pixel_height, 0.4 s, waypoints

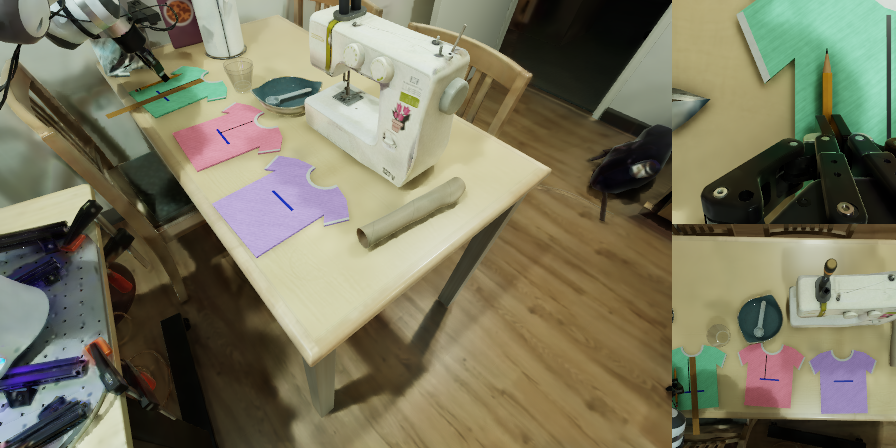R -547 527 1022, 25 94 24, 70 -1 -71, 6. Camera 552, 1 78 62, 100 -1 0

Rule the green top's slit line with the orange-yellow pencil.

R163077023499499500494
